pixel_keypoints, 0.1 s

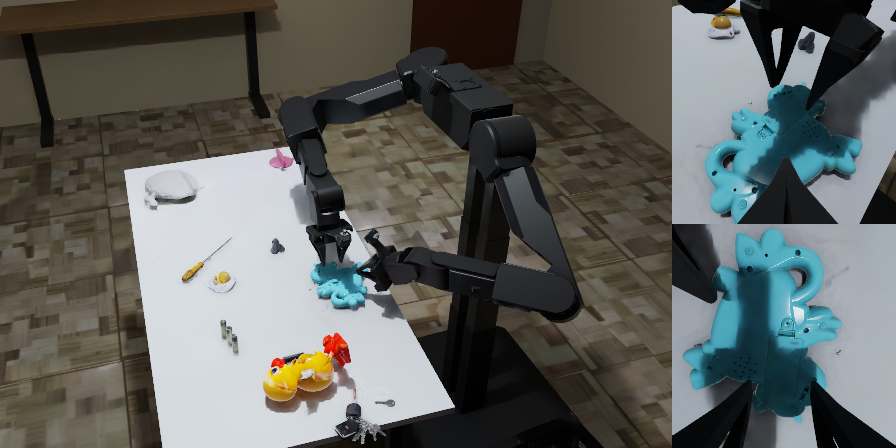R -11 89 1873, 7 92 39, -92 21 -33, 43. L 60 116 1830, -74 14 66, 49 -56 67, 0. Camera 1202, 0 -83 -56

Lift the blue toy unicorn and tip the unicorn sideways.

R490485500510540510474558499 L567579474528578476525585476
